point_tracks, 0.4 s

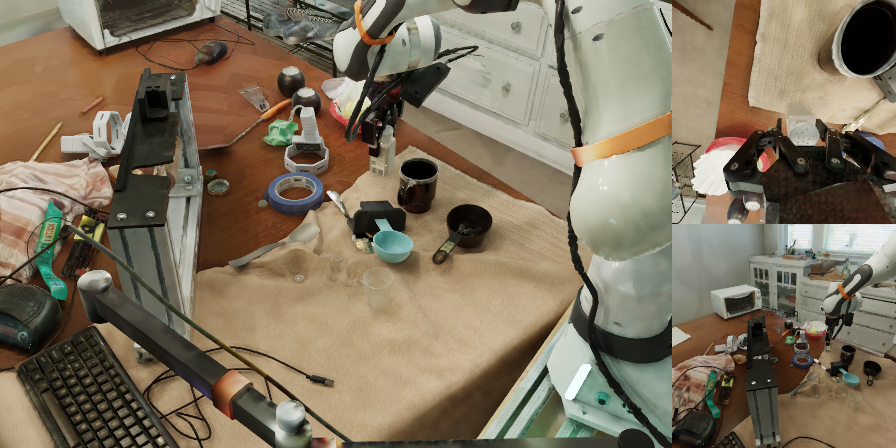R 93 -160 1537, 0 76 65, -51 56 -65, 61. Camera 948, 0 -76 -65
0: (384.5, 93.0, 1.458)
1: (391.1, 135.1, 1.563)
2: (372.2, 154.9, 1.510)

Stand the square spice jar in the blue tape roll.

0: (385.6, 93.8, 1.457)
1: (386.4, 142.2, 1.544)
2: (379.7, 149.2, 1.525)
